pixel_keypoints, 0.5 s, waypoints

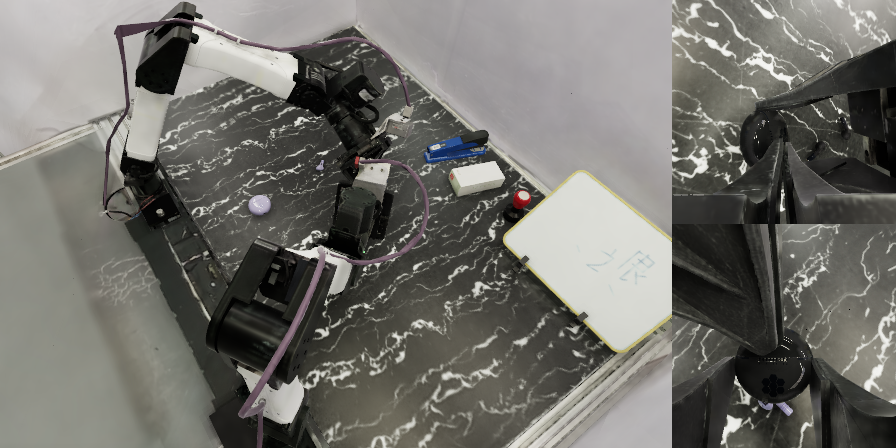R 62 -34 906, 25 -55 80, 96 24 -14, 50. L 66 -66 886, 53 84 12, -36 36 -86, 0. Camera 831, 0 -54 -84

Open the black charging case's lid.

R517526501525474498536479505 L502384526531461529534455528
